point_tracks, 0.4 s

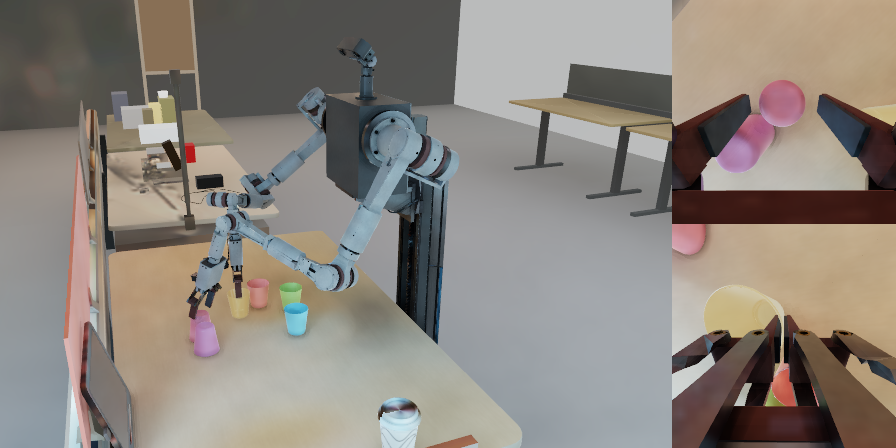R -324 232 1964, 3 98 21, -19 -20 96, 3. L -413 265 1798, -31 84 45, 41 -31 86, 71. Base. Head 0 50. Camera 956, 0 -94 -34
0: (236.3, 258.9, 1.939)
1: (238.7, 294.8, 1.953)
2: (238.5, 292.6, 1.975)
10: (208.5, 279.6, 1.745)
11: (209.0, 304.7, 1.838)
12: (190.9, 317.7, 1.759)
base: (0.000, 0.000, 0.000)
head: (0.000, 0.874)

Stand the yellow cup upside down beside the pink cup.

0: (236.3, 258.4, 1.938)
1: (238.7, 294.2, 1.954)
2: (238.5, 292.3, 1.973)
10: (208.6, 274.1, 1.735)
11: (209.1, 296.9, 1.834)
12: (191.4, 311.8, 1.756)
head: (0.000, 0.871)
